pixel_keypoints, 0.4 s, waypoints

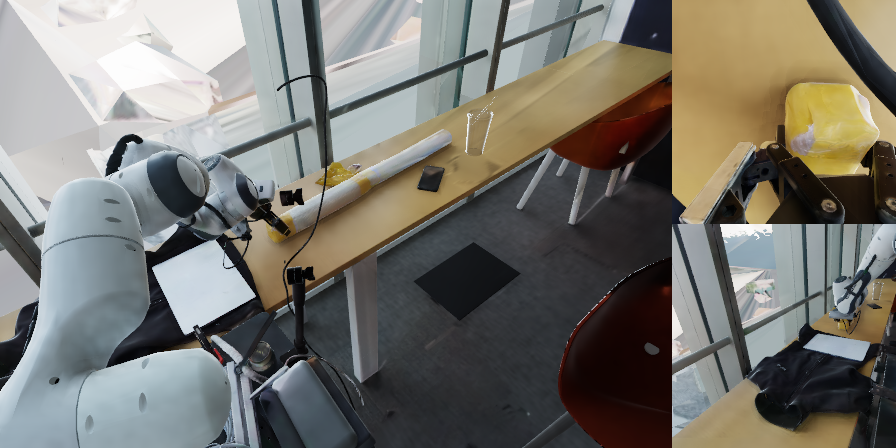R -173 13 1279, 41 49 77, -64 -45 63, 60. Camera 863, -7 -75 -66

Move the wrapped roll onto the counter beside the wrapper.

R427475504450508514443500495
